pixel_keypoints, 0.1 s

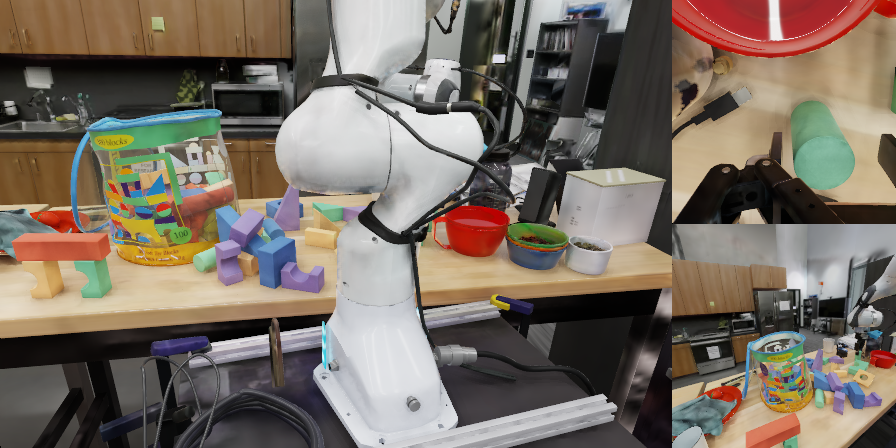R 232 -43 1071, -1 93 37, -94 12 -33, 68. Camera 421, 0 -93 -37

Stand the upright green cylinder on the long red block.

R597407507609474508577480506
